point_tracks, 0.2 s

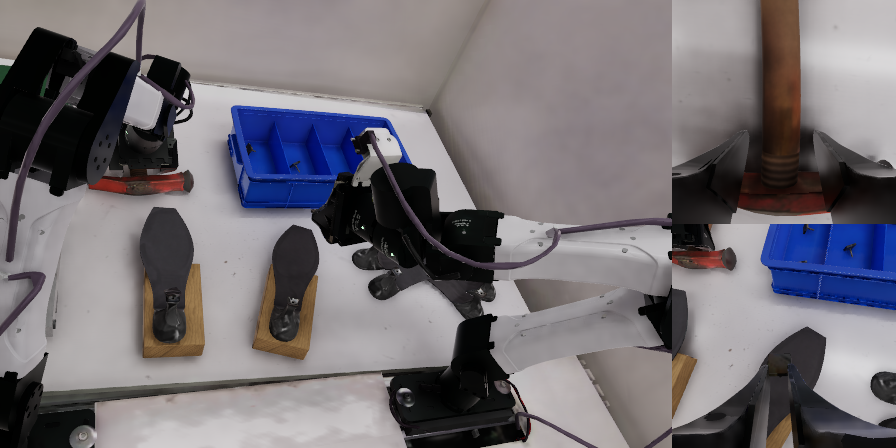R -18 -19 803, -57 -40 71, 81 -13 57, 15. L -344 -100 946, -45 6 89, 89 -6 45, 52. Camera 715, 30 -65 -69
0: (374.6, 246.2, 0.717)
1: (313.9, 212.7, 0.793)
2: (333.4, 209.9, 0.813)
10: (148.0, 154.2, 0.839)
11: (159.5, 166.4, 0.962)
12: (115.9, 166.8, 0.929)

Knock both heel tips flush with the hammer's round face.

0: (374.1, 267.9, 0.706)
1: (319.7, 224.6, 0.784)
2: (331.2, 223.1, 0.795)
10: (148.0, 154.2, 0.839)
11: (159.7, 166.4, 0.962)
12: (115.8, 166.8, 0.929)
